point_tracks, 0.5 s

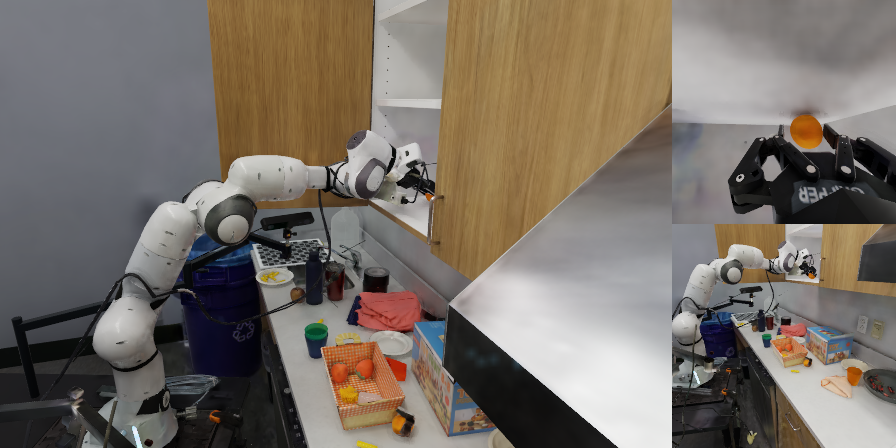R 305 -92 1304, 73 39 56, -49 -26 83, 70. Camera 841, 0 -96 -29
0: (409.2, 177.2, 1.237)
1: (443.8, 197.5, 1.266)
2: (424.0, 191.7, 1.341)

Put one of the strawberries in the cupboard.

0: (376.8, 166.6, 1.174)
1: (414.0, 188.2, 1.204)
2: (395.1, 182.7, 1.279)
